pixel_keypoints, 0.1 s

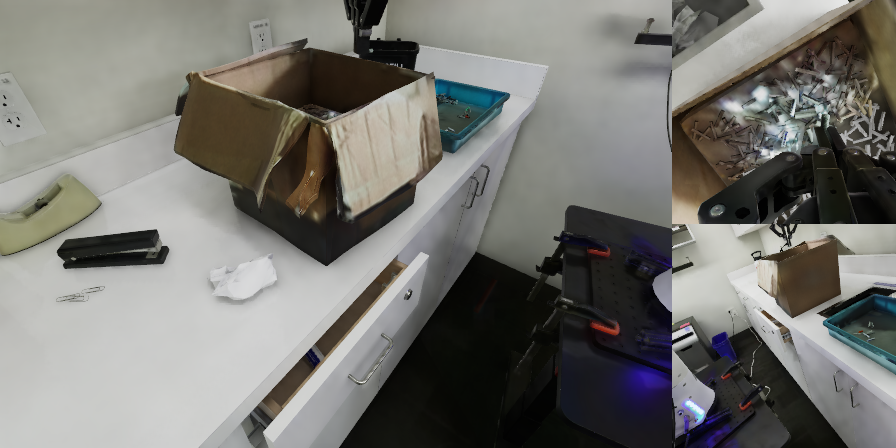R 42 -288 555, 1 78 63, 33 59 -74, 5. Camera 439, -1 -76 -64

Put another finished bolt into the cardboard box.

R508127497506251497510255503
